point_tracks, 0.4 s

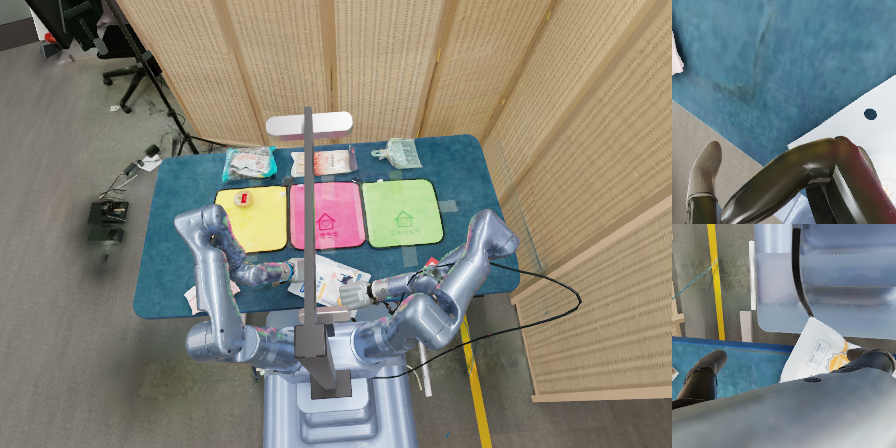R 77 259 1170, 22 44 87, -97 16 17, 104, tips 4 67 145, 4 161 145, -14 84 91, -31 83 84, -45 82 69. L -163 196 1239, -43 58 69, 80 -10 59, 102, tips 12 64 141, 20 157 143, 32 81 98, 42 80 77, 56 83 63. Camera 1236, -2 -46 -89
0: (352.9, 293.3, 1.065)
1: (378.5, 300.8, 1.159)
2: (341.2, 305.6, 1.180)
3: (0.004, 0.067, 0.145)
4: (0.004, 0.161, 0.145)
5: (-0.014, 0.084, 0.091)
6: (-0.031, 0.083, 0.084)
7: (-0.045, 0.082, 0.069)
10: (301.6, 263.2, 1.156)
11: (303.9, 277.5, 1.275)
12: (272.9, 284.2, 1.203)
13: (0.012, 0.064, 0.141)
14: (0.020, 0.157, 0.143)
15: (0.032, 0.081, 0.098)
16: (0.042, 0.080, 0.077)
17: (0.056, 0.083, 0.063)

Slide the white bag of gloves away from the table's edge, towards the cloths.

0: (352.9, 293.4, 1.065)
1: (378.5, 300.8, 1.159)
2: (341.2, 305.6, 1.180)
10: (301.0, 265.6, 1.154)
11: (303.3, 279.7, 1.272)
12: (272.1, 286.4, 1.201)
